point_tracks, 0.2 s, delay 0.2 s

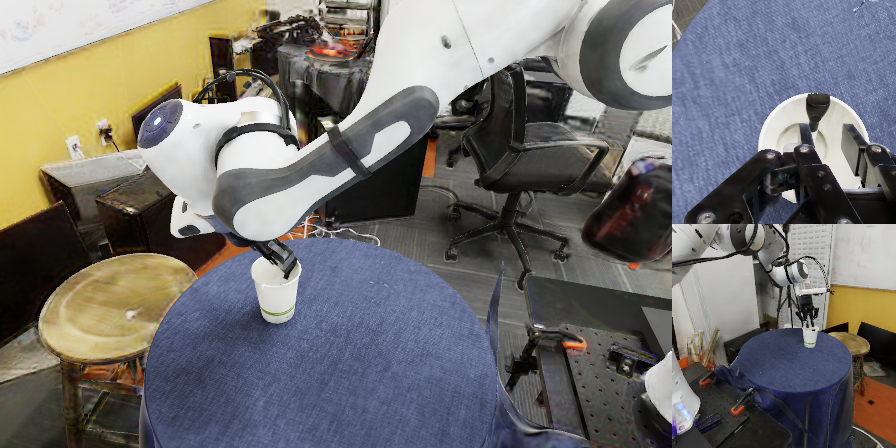R -99 65 769, 29 52 80, 73 42 -54, 29. Camera 631, 4 -81 -58
0: (248.4, 225.7, 0.672)
1: (270.2, 255.0, 0.782)
2: (288.8, 267.9, 0.756)

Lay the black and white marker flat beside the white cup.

0: (250.4, 239.3, 0.695)
1: (271.7, 266.1, 0.804)
2: (289.3, 278.9, 0.778)
